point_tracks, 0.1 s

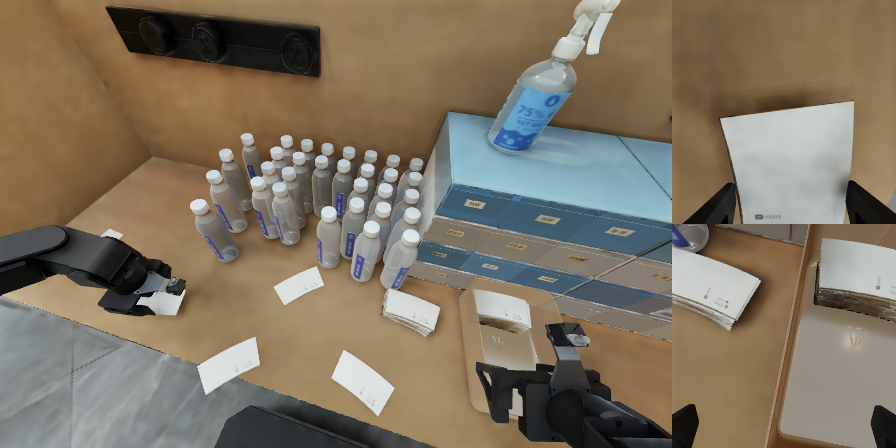R 275 230 369, -1 6 100, 100 3 1, 94. L -396 166 526, -2 62 78, -11 78 -62, 59. Base. Camera 571, 3 -62 -78
0: (598.0, 434.8, 0.249)
1: (475.8, 370.2, 0.369)
2: (548.6, 371.9, 0.370)
10: (120.5, 274.0, 0.432)
11: (147.0, 316.8, 0.501)
12: (167.7, 282.0, 0.551)
base: (0.000, 0.000, 0.000)

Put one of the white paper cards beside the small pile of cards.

0: (597.8, 434.9, 0.249)
1: (475.7, 370.1, 0.369)
2: (548.8, 371.9, 0.370)
10: (115.8, 269.3, 0.436)
11: (146.3, 311.1, 0.508)
12: (161.0, 279.1, 0.553)
